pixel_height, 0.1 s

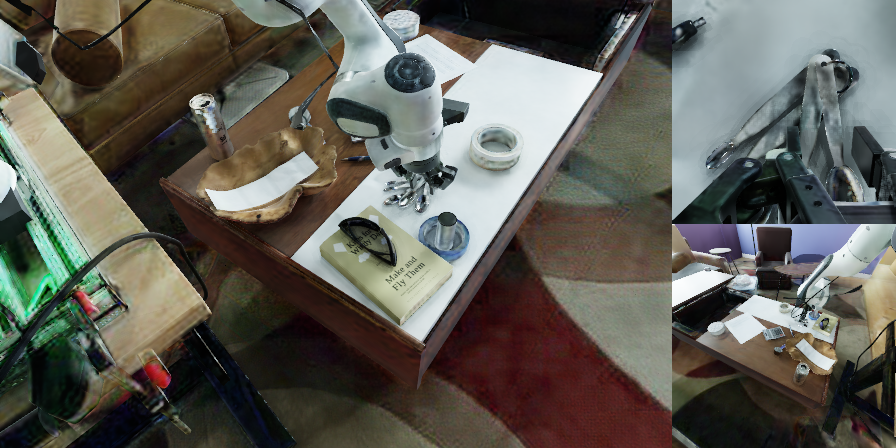R 111 696 631, 14 96 25, 88 0 -47, 39. Camera 716, -8 79 61, 99 10 0

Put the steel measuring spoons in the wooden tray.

R422184020499499500461
